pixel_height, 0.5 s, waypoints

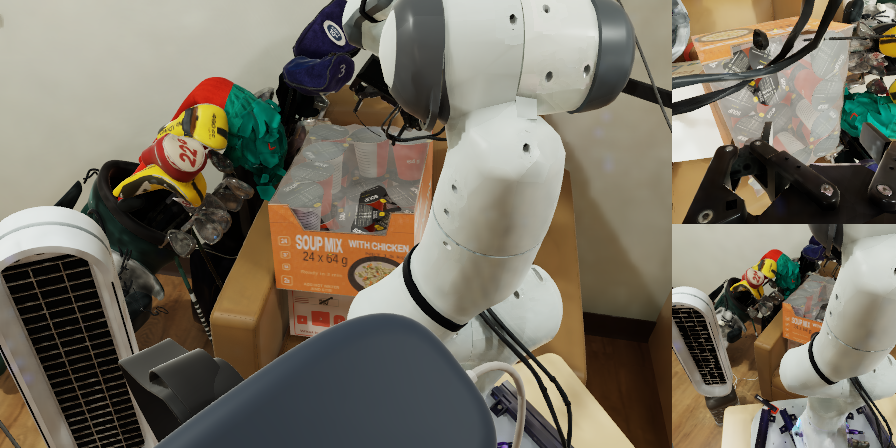R 77 666 1052, -31 92 25, -85 -39 35, 87. Camera 1045, 0 66 75, 100 0 0

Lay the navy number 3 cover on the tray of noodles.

R354055394520517530499
